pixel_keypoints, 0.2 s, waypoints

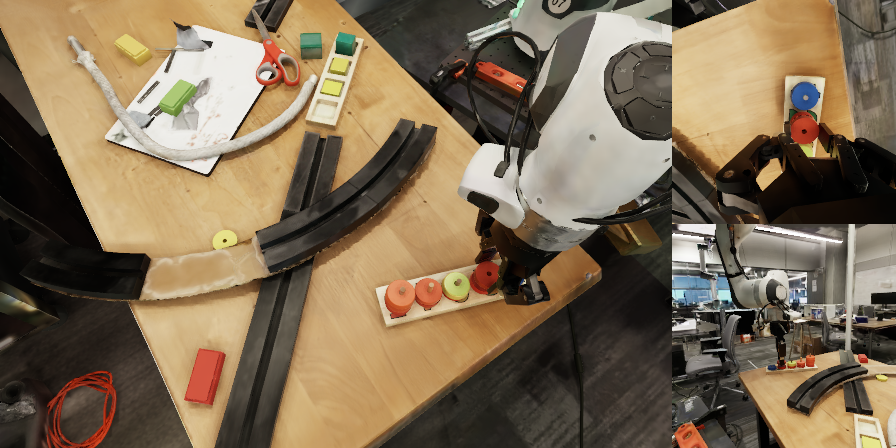R 207 65 593, 1 45 89, 23 87 -44, 36. Camera 606, -1 -45 -89

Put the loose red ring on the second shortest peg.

R685519513649566497656587524
